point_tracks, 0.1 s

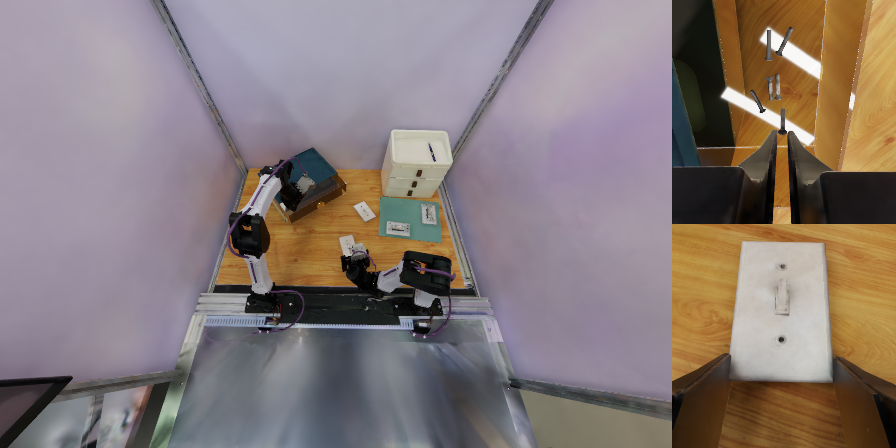R 71 147 987, -24 -62 74, 97 -23 12, 70. L -190 -73 983, 30 33 90, 58 69 -44, 5. Camera 954, 0 -50 -86
0: (359.8, 277.0, 0.897)
1: (342.1, 258.3, 0.981)
2: (360.7, 253.5, 0.992)
10: (280.9, 196.6, 0.876)
11: (296.0, 209.9, 0.978)
12: (293.3, 206.4, 0.989)

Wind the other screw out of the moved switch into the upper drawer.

0: (359.8, 277.0, 0.897)
1: (343.5, 257.9, 0.982)
2: (359.3, 253.8, 0.991)
10: (280.5, 197.8, 0.882)
11: (296.0, 209.3, 0.987)
12: (293.8, 206.4, 0.995)
